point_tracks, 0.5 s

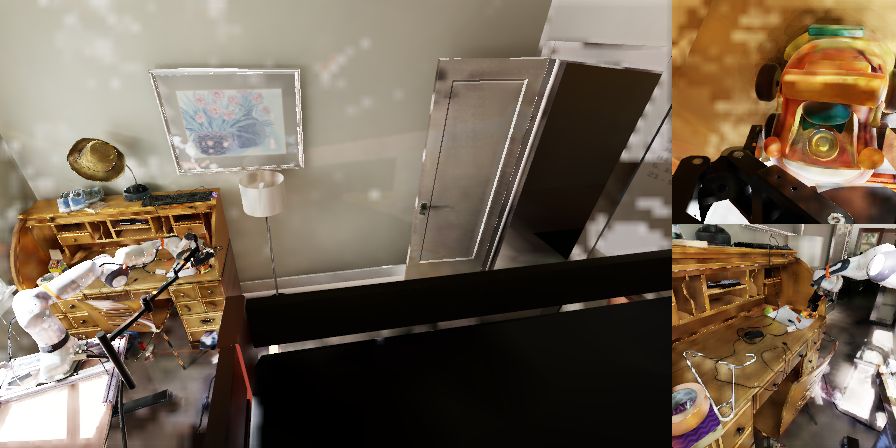R -950 289 2220, -9 61 79, -72 51 -48, 84. Camera 1466, 0 -85 -53
0: (198.1, 255.7, 2.125)
1: (209.1, 260.5, 2.245)
2: (195.6, 268.9, 2.195)

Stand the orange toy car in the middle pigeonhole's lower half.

0: (197.8, 255.7, 2.128)
1: (205.8, 262.1, 2.237)
2: (198.0, 267.0, 2.207)
